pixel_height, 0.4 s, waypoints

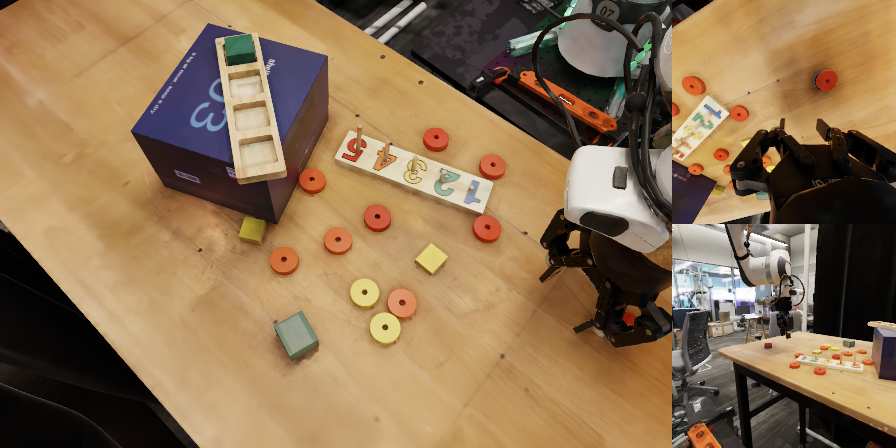R 251 495 162, -5 100 -2, 40 0 -92, 55. Camera 556, 0 89 46, 100 0 0

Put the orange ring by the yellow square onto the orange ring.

R419291047493503516499
